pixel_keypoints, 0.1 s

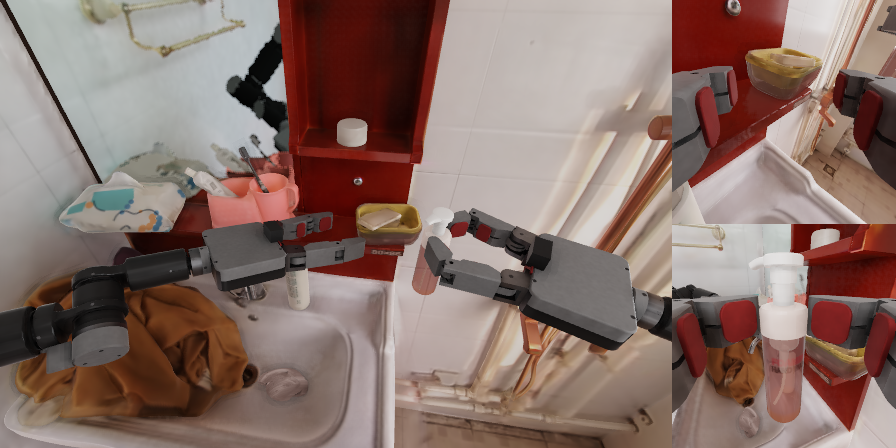R 152 15 522, -85 -34 40, 52 -52 68, 13. L 15 18 661, 87 -16 47, 49 44 -75, 106. Base. Camera 475, 0 -78 -63

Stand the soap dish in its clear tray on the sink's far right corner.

R670555500590518508595508492 L452529507522537514493494502 B500500500
